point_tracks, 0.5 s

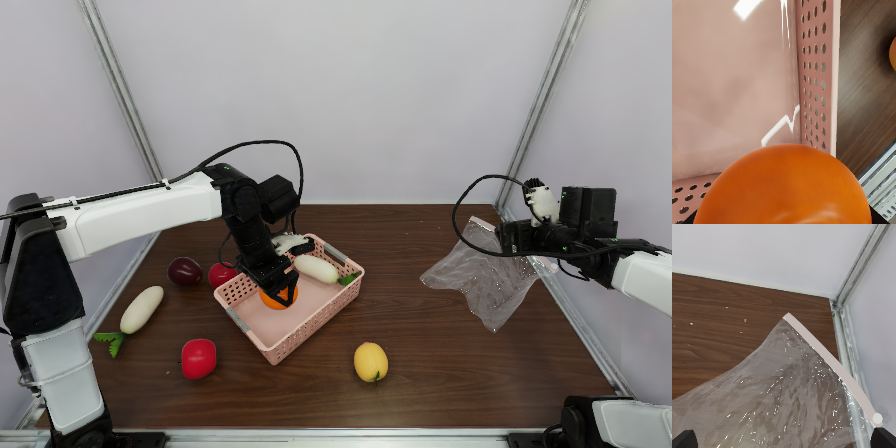R 402 10 694, 2 -16 99, 99 -16 -5, 95. L -118 133 634, 21 80 56, 65 32 -69, 77. Camera 651, 0 -78 -63
0: (557.4, 240.6, 0.576)
1: (494.3, 232.9, 0.697)
2: (547.8, 224.7, 0.692)
10: (255.3, 245.1, 0.567)
11: (289.9, 303.0, 0.601)
12: (264.6, 280.4, 0.668)

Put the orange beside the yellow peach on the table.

0: (557.4, 240.6, 0.576)
1: (494.3, 232.9, 0.697)
2: (547.9, 224.7, 0.692)
10: (290.8, 248.0, 0.559)
11: (326.2, 303.7, 0.596)
12: (296.9, 283.8, 0.658)
